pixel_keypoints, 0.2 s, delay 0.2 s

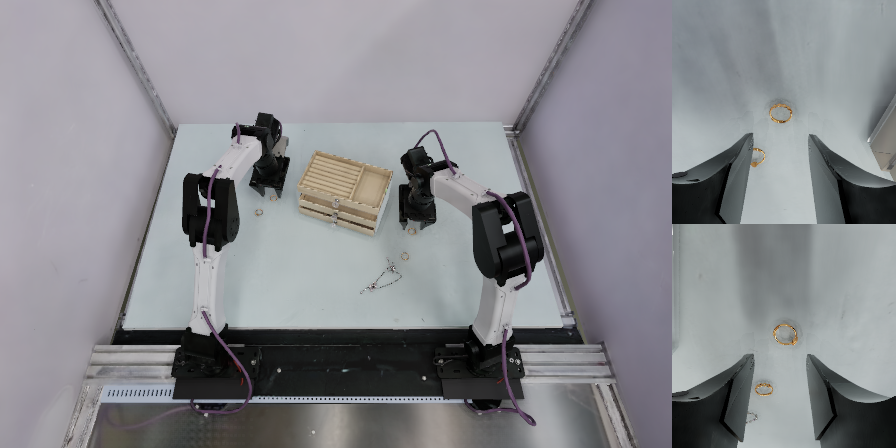R 211 -1 1056, 1 28 96, 100 2 -1, 43. L -188 -95 1122, 5 30 95, 98 16 -10, 44. Camera 952, -1 -51 -86

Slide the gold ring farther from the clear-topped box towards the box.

R585480498564500498589501498 L427425497449453497425447498
